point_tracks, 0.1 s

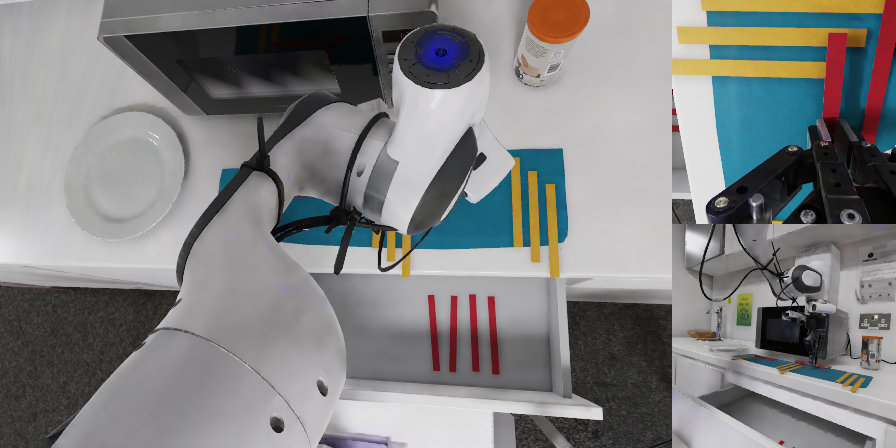R 151 -62 694, 20 23 95, 3 -97 23, 11. Camera 714, -20 -21 -96
0: (436.8, 153.5, 0.580)
1: (435.8, 193.0, 0.691)
2: (435.5, 173.3, 0.698)

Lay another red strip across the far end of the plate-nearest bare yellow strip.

0: (434.9, 145.6, 0.591)
1: (434.2, 181.4, 0.703)
2: (434.2, 169.1, 0.708)
